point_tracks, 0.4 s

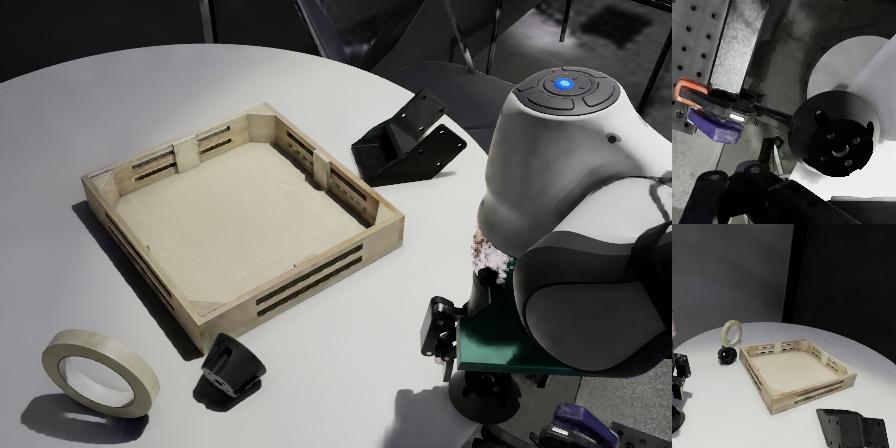R 156 155 748, -1 72 69, -100 -6 5, 84. Camera 650, 0 -73 -68
0: (512.8, 300.6, 0.665)
1: (544.8, 382.6, 0.746)
2: (439.9, 375.3, 0.751)

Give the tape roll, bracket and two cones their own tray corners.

0: (504.8, 318.6, 0.682)
1: (538.1, 397.6, 0.761)
2: (435.3, 391.3, 0.767)
